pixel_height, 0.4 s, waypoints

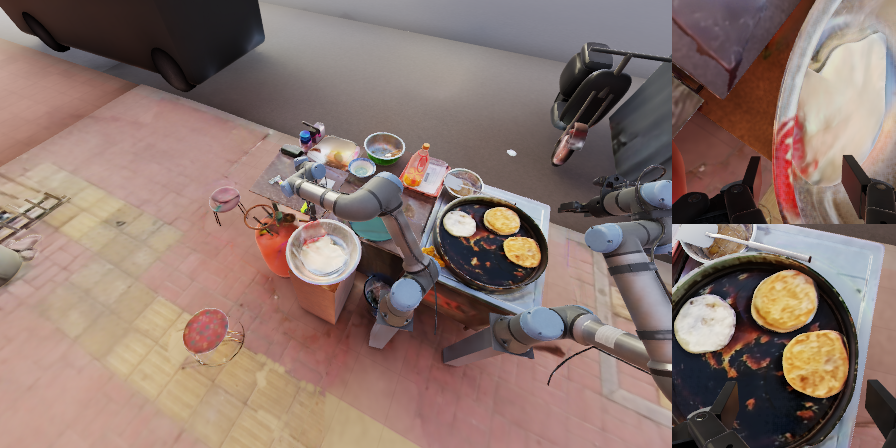R 897 789 593, 9 88 46, 98 1 -20, 87. L -121 1138 819, 17 84 -51, 27 -54 -80, 57. Camera 1224, 0 83 56, 100 0 0

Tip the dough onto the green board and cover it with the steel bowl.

L315229021500500500501
